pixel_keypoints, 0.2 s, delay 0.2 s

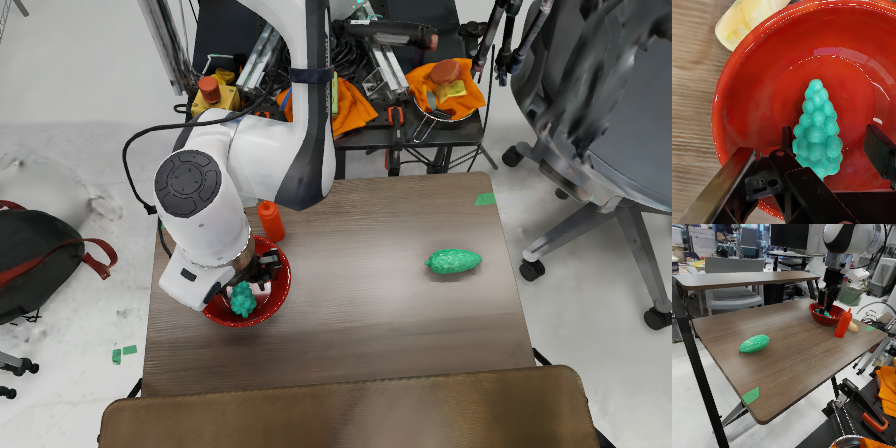R -151 103 812, 0 43 90, 97 -22 11, 56. Camera 816, 1 -45 -89

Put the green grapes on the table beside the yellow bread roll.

R395564513384613510432596511
